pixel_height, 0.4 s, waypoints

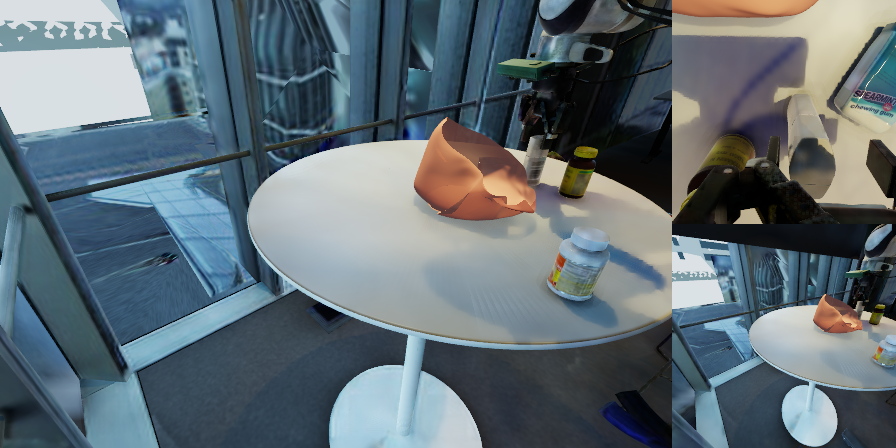R 461 227 757, 0 100 0, -13 0 99, 66. Camera 328, -1 50 87, 100 3 0

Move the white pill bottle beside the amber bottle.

R560116186500500500522
